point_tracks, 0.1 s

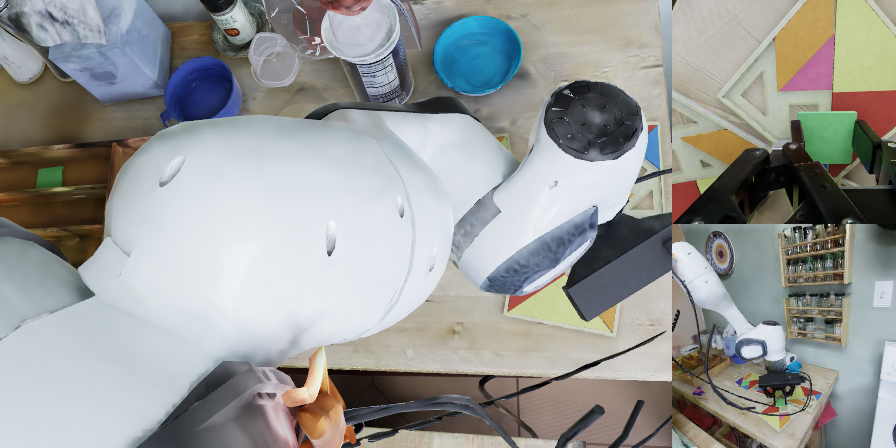R 266 27 807, 23 30 93, -85 53 4, 41. Camera 856, -23 -29 -93
0: (569.9, 215.8, 0.696)
1: (583.7, 233.6, 0.805)
2: (539.2, 261.0, 0.808)

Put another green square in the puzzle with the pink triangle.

0: (580.5, 216.8, 0.697)
1: (588.1, 235.4, 0.807)
2: (551.9, 259.5, 0.809)
